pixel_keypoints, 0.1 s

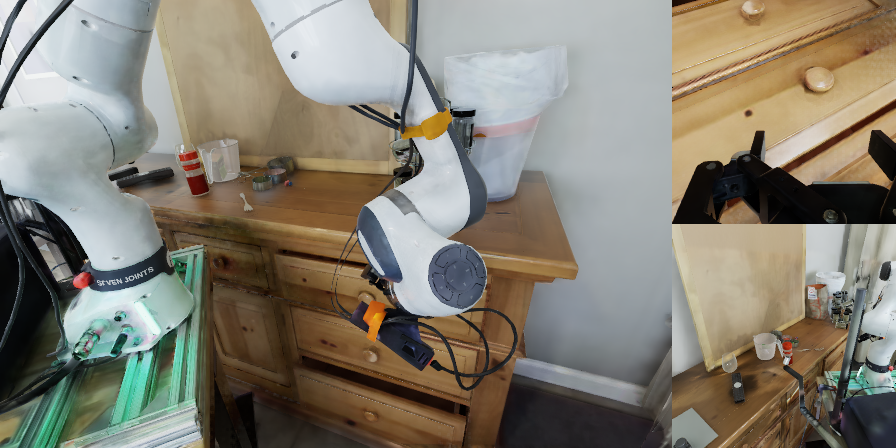R 116 146 687, -5 26 96, -83 -54 10, 88. Camera 352, -8 -89 -46

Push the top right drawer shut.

done
